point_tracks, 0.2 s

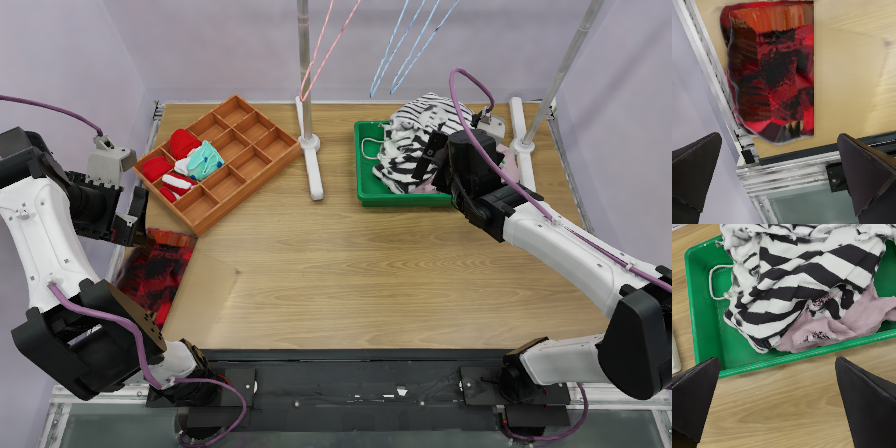R 221 -112 828, 5 -51 86, 95 28 11, 95. L -396 16 737, 10 11 99, 97 21 -12, 93. Camera 855, 0 -48 -88
0: (454.9, 196.2, 0.726)
1: (417.4, 161.5, 0.822)
2: (468.6, 178.0, 0.835)
10: (71.0, 225.9, 0.618)
11: (148.6, 239.2, 0.730)
12: (92.8, 226.2, 0.744)

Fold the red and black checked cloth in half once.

done
